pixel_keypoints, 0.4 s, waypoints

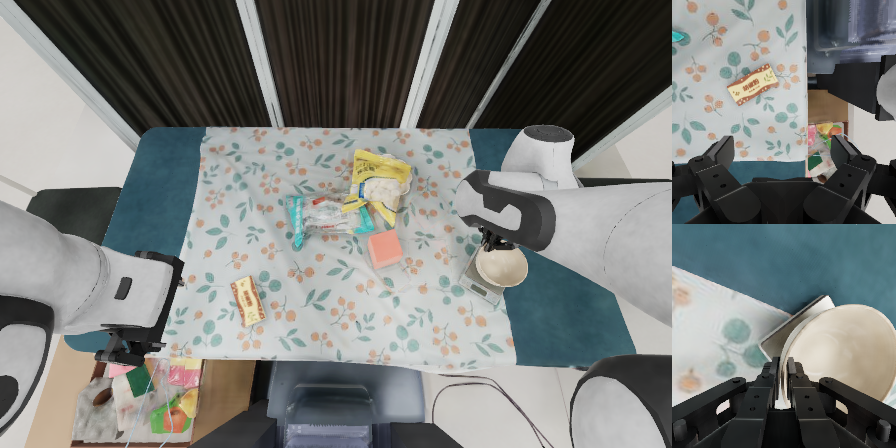R 387 52 720, 12 61 78, 35 71 -61, 6. L -262 138 442, 0 43 90, -7 90 -43, 85. Camera 761, -2 -40 -92

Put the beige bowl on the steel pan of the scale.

R666485507643516519657541497
